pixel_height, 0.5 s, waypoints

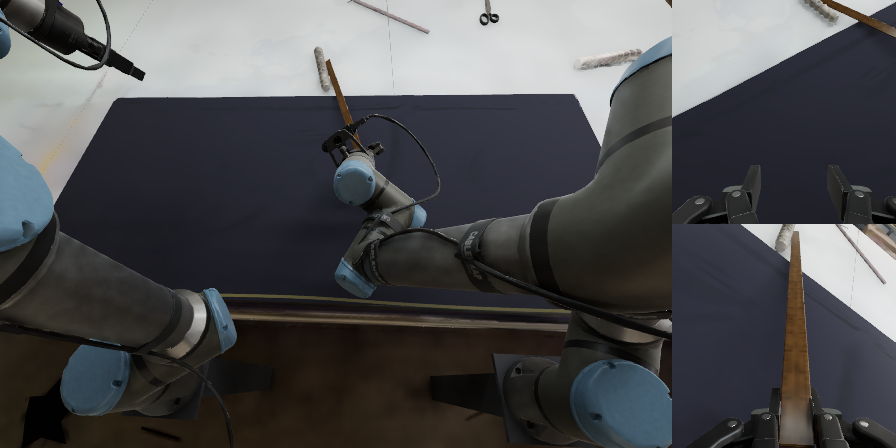R 41 629 548, 9 61 78, 83 -49 28, 24. L -478 398 612, 26 88 39, 83 0 -55, 58. Camera 726, -4 88 47, 100 5 0

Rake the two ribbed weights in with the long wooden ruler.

R335160100499500500477 L131071328500500499501
